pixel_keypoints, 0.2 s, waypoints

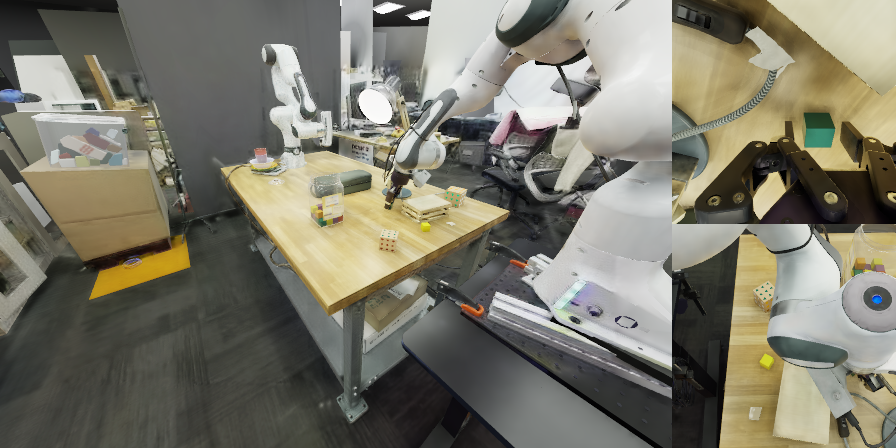R 238 -88 1038, -20 78 59, -53 43 -74, 50. Camera 461, -3 -87 -49

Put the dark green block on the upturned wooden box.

R563435500555468486552472514
